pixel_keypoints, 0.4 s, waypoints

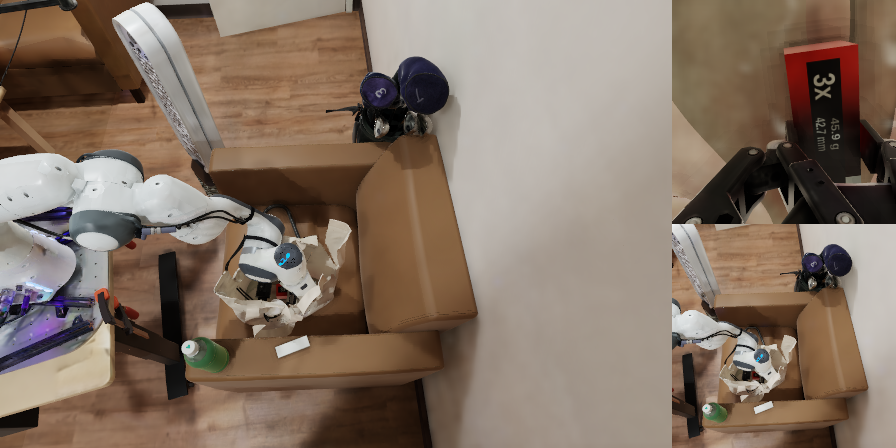R -138 219 1270, -5 41 91, 6 -91 41, 46. Camera 1054, 0 -45 -89

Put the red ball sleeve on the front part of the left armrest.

R457577462458605467459579464
